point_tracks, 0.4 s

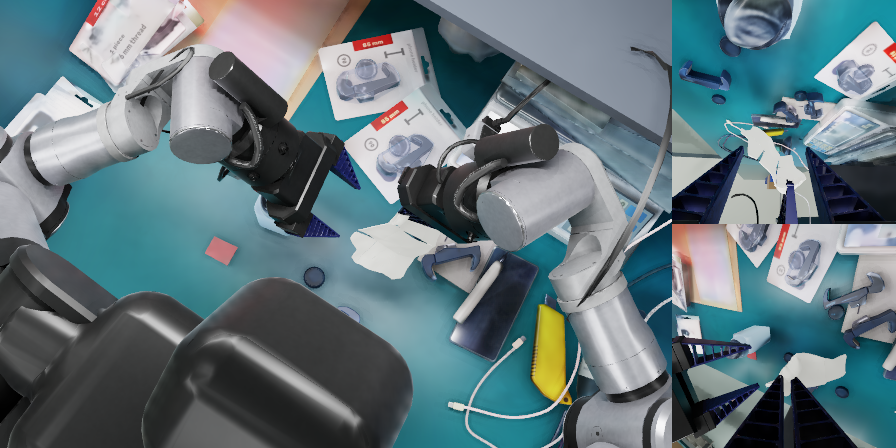R 91 -16 1118, -39 -2 92, 79 51 34, 9. L 9 -20 1148, 51 39 76, 40 -90 19, 69. Camera 1286, 0 -22 -98
0: (454.9, 212.3, 1.007)
1: (398.2, 205.9, 1.113)
2: (415.7, 217.6, 1.123)
10: (292.2, 168.5, 1.056)
11: (355.8, 178.8, 1.156)
12: (329.3, 239.1, 1.139)

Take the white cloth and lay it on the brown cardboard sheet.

0: (454.5, 211.5, 1.006)
1: (400.4, 206.9, 1.113)
2: (412.4, 214.9, 1.120)
10: (311.1, 185.8, 1.061)
11: (374.2, 190.6, 1.163)
12: (344.9, 258.8, 1.143)
